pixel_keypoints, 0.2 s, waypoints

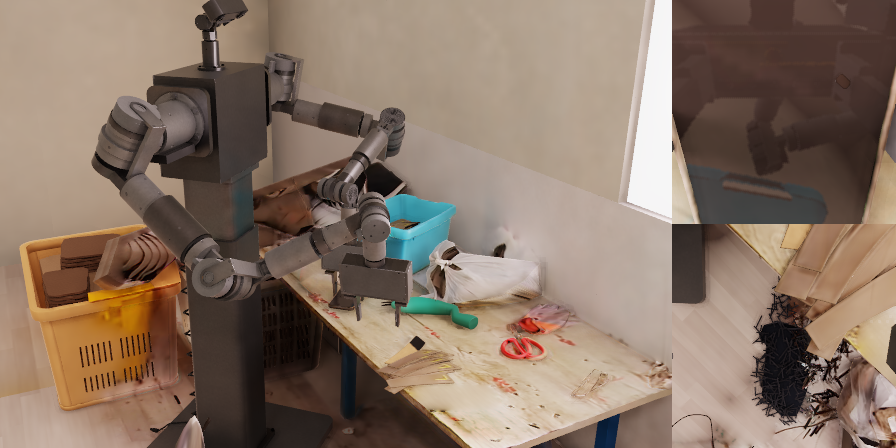R 95 210 1662, 8 82 56, 95 11 -29, 80. L 36 198 2106, 0 94 35, -94 -12 32, 74. Camera 927, 0 -94 -34

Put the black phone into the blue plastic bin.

R540576500521634499564644500 L513542499500597497525603500
